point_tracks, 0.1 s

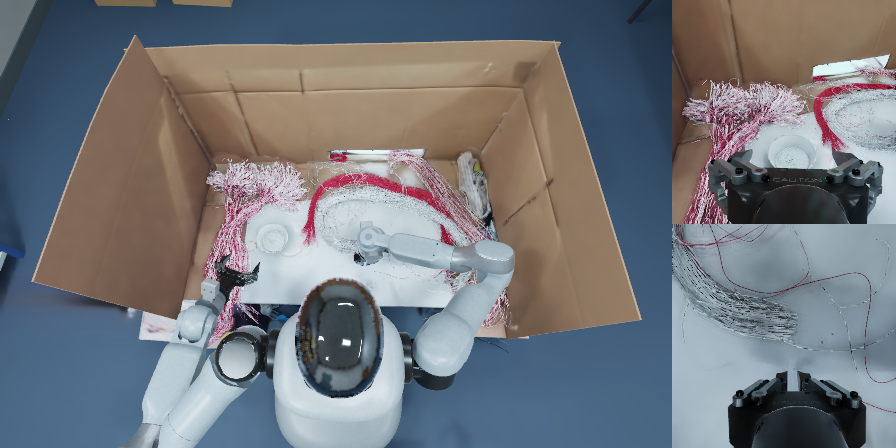R 112 158 1405, 1 36 93, 100 -6 1, 14. L -302 113 1206, 25 -53 81, 95 29 -11, 101. Camera 1393, 0 -36 -93
0: (366.8, 255.8, 1.293)
1: (360.3, 264.6, 1.405)
2: (368.9, 264.1, 1.405)
10: (228.4, 281.4, 1.109)
11: (262.8, 263.1, 1.200)
12: (229.4, 252.4, 1.213)

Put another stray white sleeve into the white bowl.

0: (367.2, 255.7, 1.294)
1: (360.6, 264.5, 1.406)
2: (369.4, 264.0, 1.407)
